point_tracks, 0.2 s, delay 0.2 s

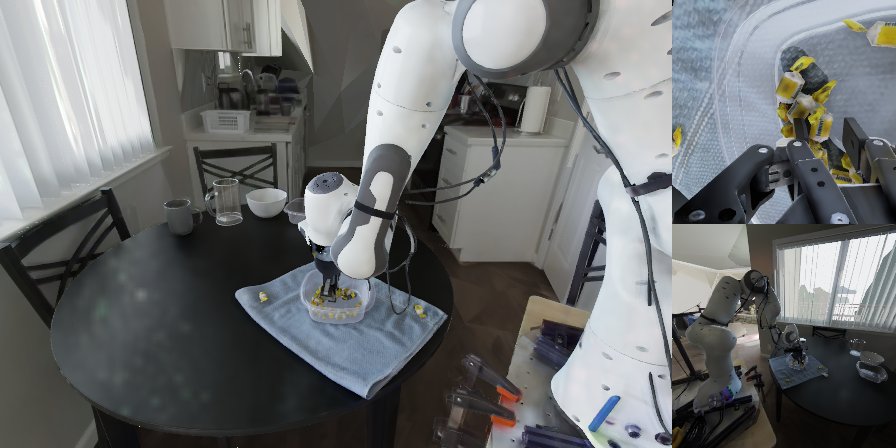R -6 173 880, 4 72 69, -19 68 -70, 28. Camera 548, 2 -91 -41
0: (330.9, 261.8, 0.797)
1: (335.3, 285.0, 0.897)
2: (331.5, 300.8, 0.863)

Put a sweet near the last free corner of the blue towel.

0: (330.7, 261.7, 0.799)
1: (335.1, 284.9, 0.899)
2: (331.5, 300.7, 0.865)
